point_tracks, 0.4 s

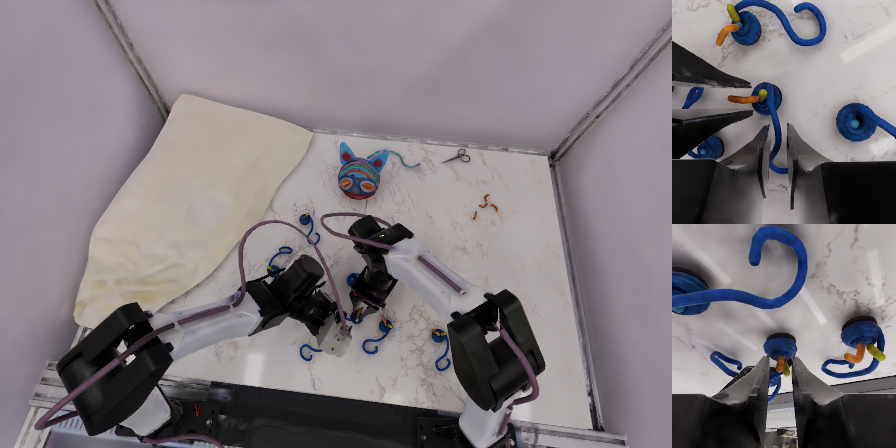R 59 190 826, -8 54 84, 82 51 -25, 18. L 12 209 816, 75 44 50, -50 86 0, 13. Camera 864, 1 -44 -90
0: (370.7, 286.7, 0.726)
1: (355.1, 302.8, 0.831)
2: (369.1, 312.3, 0.821)
10: (298.4, 299.3, 0.757)
11: (337.5, 323.5, 0.816)
12: (344.9, 310.8, 0.816)

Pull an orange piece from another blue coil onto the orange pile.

0: (370.7, 286.3, 0.723)
1: (358.4, 304.7, 0.826)
2: (365.8, 309.7, 0.821)
10: (298.5, 299.2, 0.757)
11: (339.2, 320.9, 0.816)
12: (343.7, 313.2, 0.816)
